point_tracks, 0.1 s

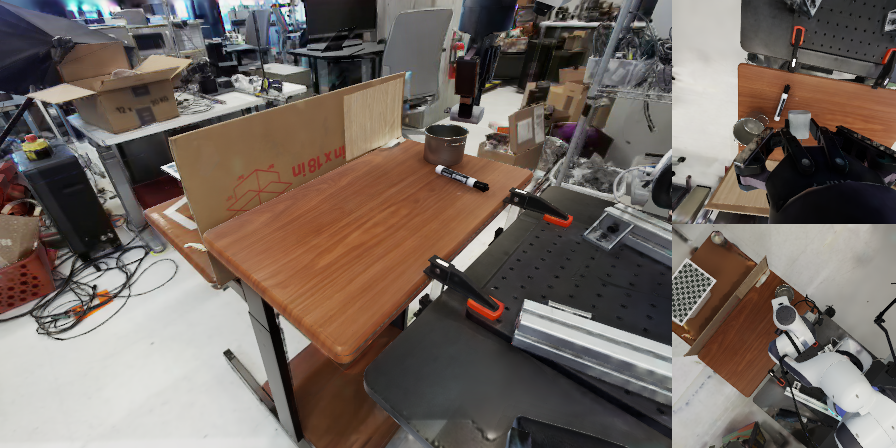R 231 -201 565, 5 81 59, -57 51 -65, 38. Camera 326, -5 -82 -57
0: (484.7, 27.1, 0.494)
1: (474.5, 103.3, 0.583)
2: (464.3, 112.6, 0.546)

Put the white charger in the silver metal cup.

0: (466.9, 30.8, 0.568)
1: (459.5, 101.3, 0.640)
2: (452.6, 103.2, 0.631)
